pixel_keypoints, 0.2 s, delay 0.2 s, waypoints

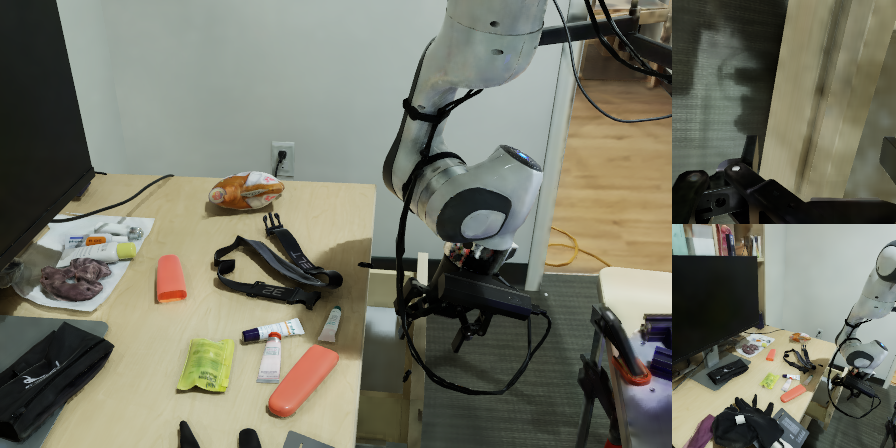R 146 191 1135, -32 83 47, -95 -26 -19, 88. Camera 631, 0 -86 -51

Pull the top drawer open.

R621605504632700503569686511
